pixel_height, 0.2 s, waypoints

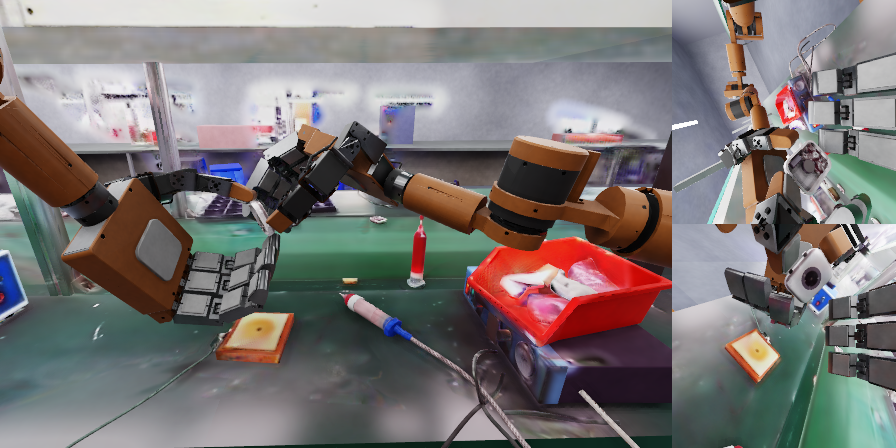R -85 155 432, -50 71 -50, 20 -46 -86, 69, tips -133 -46 136, -172 -125 132, -147 -153 129, -123 -179 116. L -112 146 412, 92 -40 2, 38 86 -35, 45, tips -132 57 131, -148 119 128, -112 136 127, -89 161 116. Base. Camera 364, 0 35 94, 100 0 0

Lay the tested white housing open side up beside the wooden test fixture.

R313208226510504495499i500500500m500500500 L255219218500500500499t500499500i500500500m500500500r501499500 B500500501
